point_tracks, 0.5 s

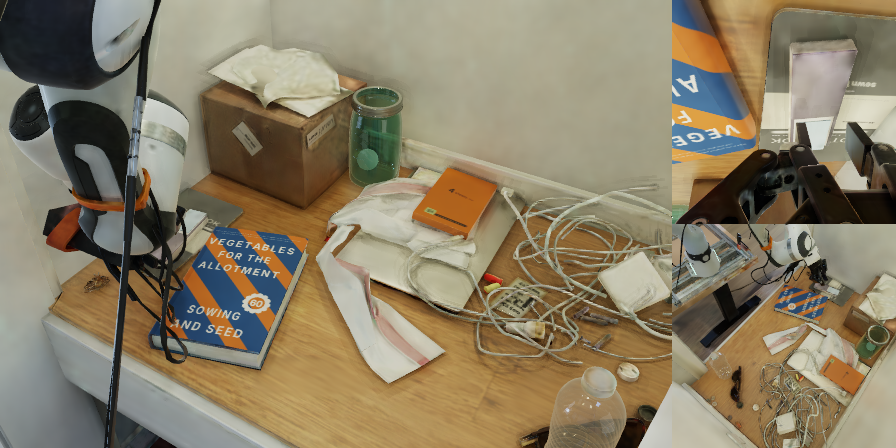R -268 -2 973, 14 34 93, -92 -31 25, 32. Camera 662, 0 -78 -62
0: (129.3, 193.2, 0.861)
1: (178.2, 227.9, 0.966)
2: (149.6, 217.5, 0.979)

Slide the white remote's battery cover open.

0: (157.6, 181.0, 0.910)
1: (188.5, 214.1, 1.020)
2: (177.9, 210.0, 1.024)
